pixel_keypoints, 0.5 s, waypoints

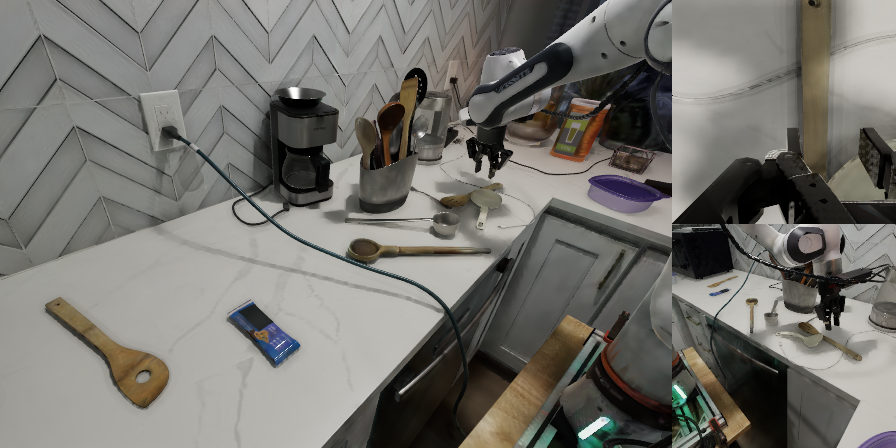R 454 -161 1010, 18 72 67, 57 48 -67, 39. Camera 468, 6 -84 -54

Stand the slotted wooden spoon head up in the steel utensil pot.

R650402550635443548654456543
